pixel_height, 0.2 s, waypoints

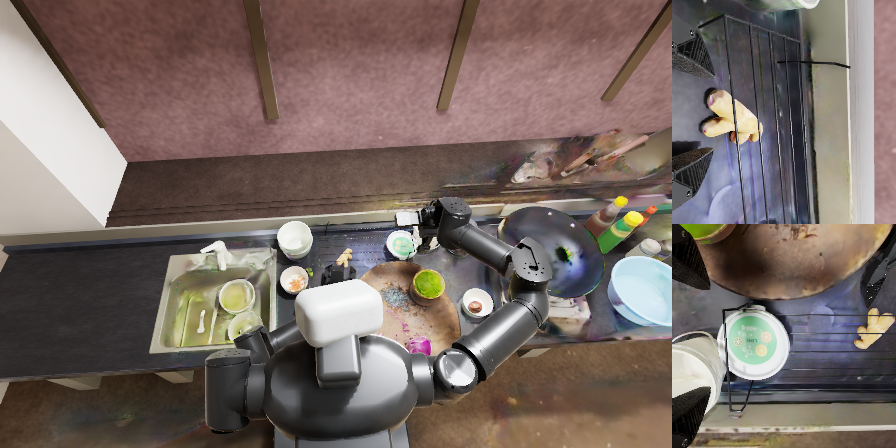R 282 1151 724, -12 96 26, -6 -26 96, 92. L 6 1336 701, 11 43 90, 99 -1 -12, 68. Camera 1353, -1 83 56, 100 1 0

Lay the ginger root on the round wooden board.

R415237201500500501499 L342265018501501500499
